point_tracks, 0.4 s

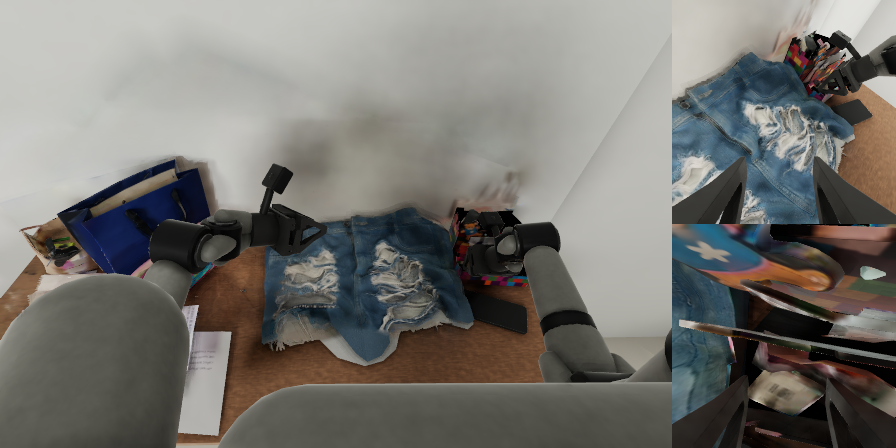R 340 103 810, -12 29 95, 99 2 12, 47. L -40 5 625, 78 -4 62, 60 30 -74, 41. Base. Camera 687, 0 -70 -71
0: (505.1, 256.3, 0.696)
1: (462.3, 265.9, 0.806)
2: (488.3, 266.2, 0.814)
10: (255.2, 229.7, 0.550)
11: (324.1, 231.7, 0.602)
12: (306.2, 221.8, 0.647)
base: (0.000, 0.000, 0.000)

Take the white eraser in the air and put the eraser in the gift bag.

0: (505.5, 254.8, 0.692)
1: (463.2, 264.7, 0.802)
2: (488.1, 265.0, 0.809)
10: (255.2, 229.7, 0.550)
11: (324.3, 231.8, 0.602)
12: (306.0, 221.7, 0.648)
